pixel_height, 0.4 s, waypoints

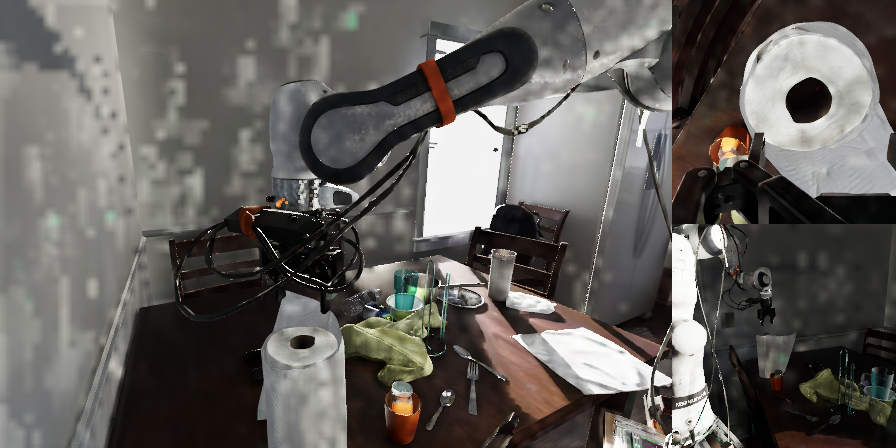R -53 262 502, 1 100 1, -88 0 48, 88. Camera 604, 0 23 97, 100 -1 0

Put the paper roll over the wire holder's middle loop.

R287310332498522501500
